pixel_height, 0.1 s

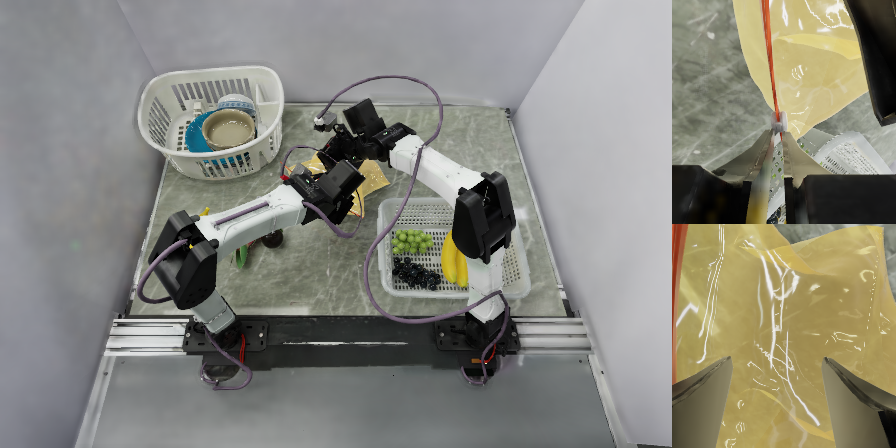R 5 780 579, -60 72 35, 51 0 86, 63. L 23 785 458, 9 82 56, 56 -50 66, 8. Camera 923, 1 88 47, 100 -1 0

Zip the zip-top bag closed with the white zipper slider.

R336168141499501499499 L345211138497503499515
